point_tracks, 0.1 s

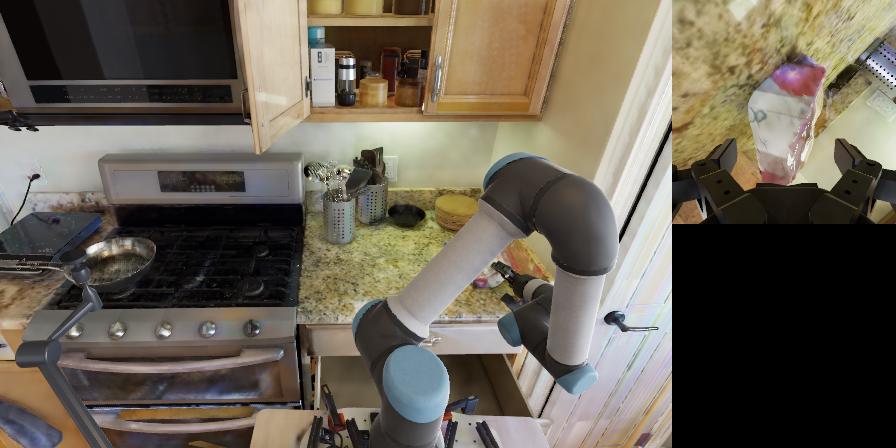R 518 158 1196, -14 -17 98, -71 -67 -22, 85. Camera 820, 0 -86 -52
0: (527.0, 287.7, 1.079)
1: (513.3, 285.6, 1.207)
2: (492.4, 264.1, 1.184)

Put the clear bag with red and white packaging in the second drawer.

0: (519.0, 283.8, 1.115)
1: (506.3, 282.1, 1.244)
2: (485.9, 261.2, 1.220)
